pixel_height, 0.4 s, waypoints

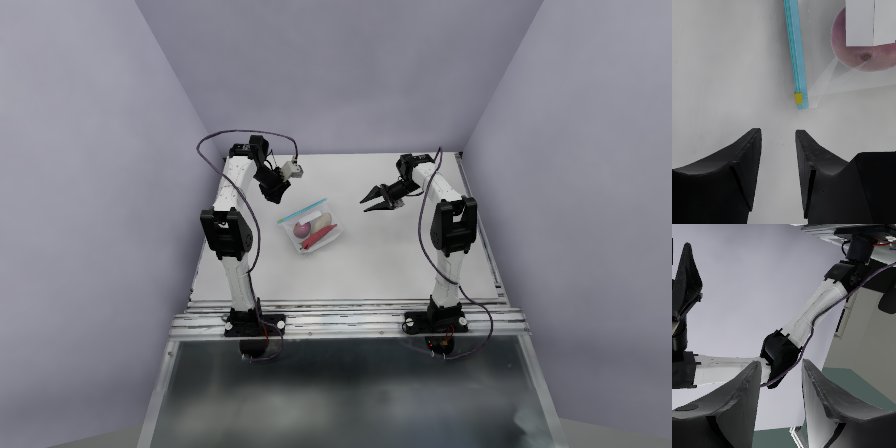R 86 747 502, -83 52 -22, 40 26 -88, 30. L -234 792 572, 37 92 13, 40 -4 -92, 26. Camera 951, -2 87 50, 100 2 0

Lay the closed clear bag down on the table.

R366206204500500500499 L277196166505499502501
